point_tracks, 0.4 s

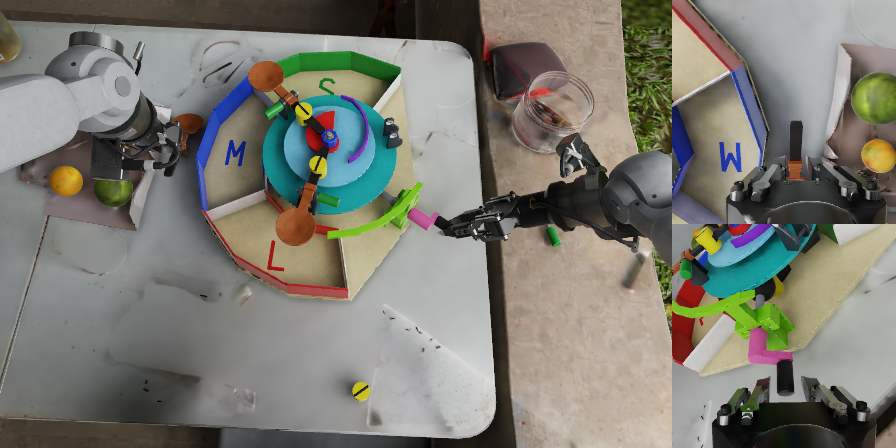R 183 5 918, -74 18 64, 51 -46 72, 34. L -271 -121 935, 1 11 99, -100 -6 2, 22. Camera 896, 0 -37 -93
0: (519.7, 213.0, 0.841)
1: (442.7, 235.1, 0.899)
2: (455.0, 219.6, 0.937)
10: (146.1, 130.6, 0.816)
11: (158.8, 149.7, 0.935)
12: (183.9, 151.2, 0.934)

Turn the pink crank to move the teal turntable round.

0: (518.9, 212.5, 0.841)
1: (445.9, 229.7, 0.911)
2: (450.5, 223.9, 0.925)
10: (146.0, 130.5, 0.815)
11: (159.0, 149.7, 0.935)
12: (183.7, 151.2, 0.934)
